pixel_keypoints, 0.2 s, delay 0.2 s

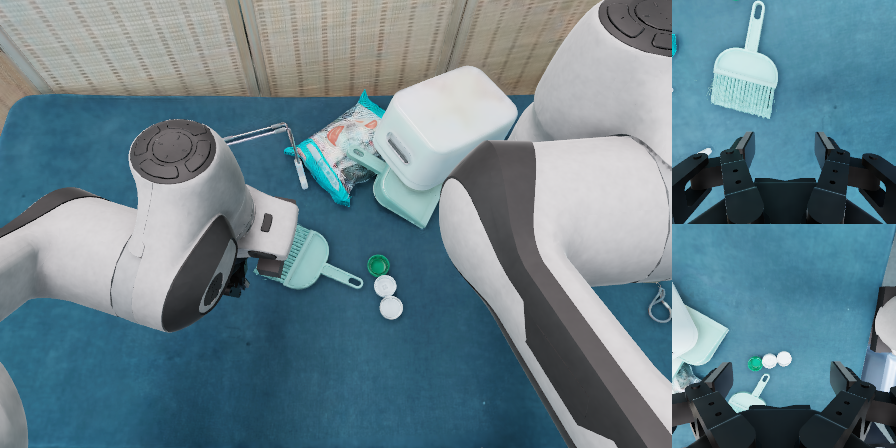R 196 14 583, 1 41 91, 10 91 -41, 85. L -131 55 702, 1 35 93, -19 92 -35, 53. Camera 858, -1 -37 -93

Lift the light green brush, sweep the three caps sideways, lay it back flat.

L439516576443587566455527561
